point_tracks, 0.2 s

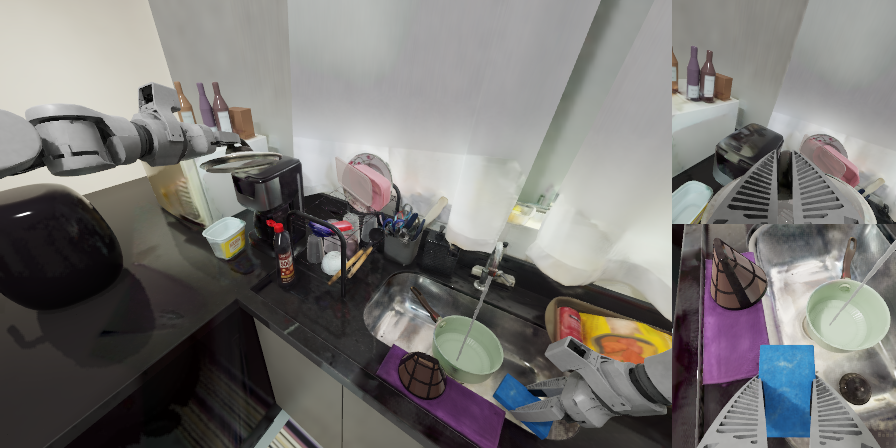R 427 405 615, -31 61 73, 76 -31 57, 65. L -257 -207 670, 29 -28 92, 94 -12 -33, 16. Base. Camera 894, -1 -84 -54
0: (574.6, 394.8, 0.527)
1: (517.3, 415.9, 0.591)
2: (530.7, 390.1, 0.639)
10: (194.9, 140.1, 0.560)
11: (238.1, 138.8, 0.664)
12: (226.1, 142.0, 0.676)
base: (0.000, 0.000, 0.000)

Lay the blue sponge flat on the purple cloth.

0: (534.6, 387.7, 0.536)
1: (484.5, 412.0, 0.596)
2: (498.4, 386.1, 0.646)
10: (194.8, 140.1, 0.560)
11: (235.3, 139.6, 0.666)
12: (228.7, 141.4, 0.673)
